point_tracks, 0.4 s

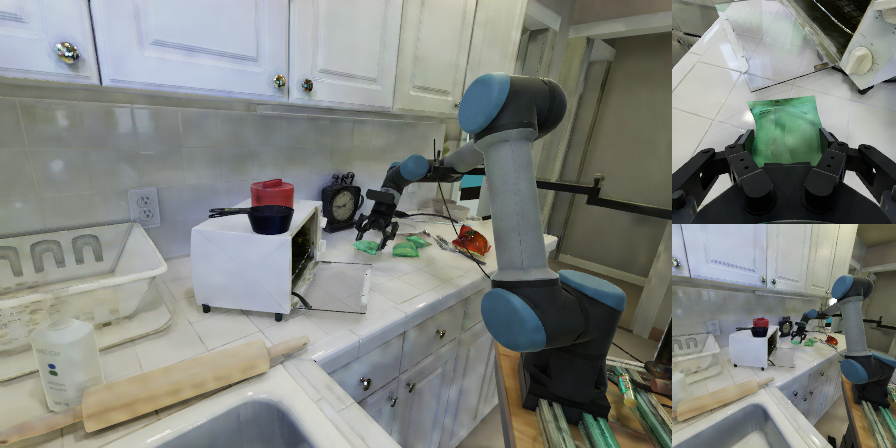R 109 64 1069, -40 87 -28, -84 -22 49, 71. Camera 440, 5 -95 -30
0: (382.7, 212.0, 1.103)
1: (382.3, 247.4, 1.047)
2: (357.4, 240.3, 1.092)

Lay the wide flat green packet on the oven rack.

0: (388.7, 205.2, 1.009)
1: (374.7, 240.1, 0.959)
2: (357.0, 231.2, 1.013)
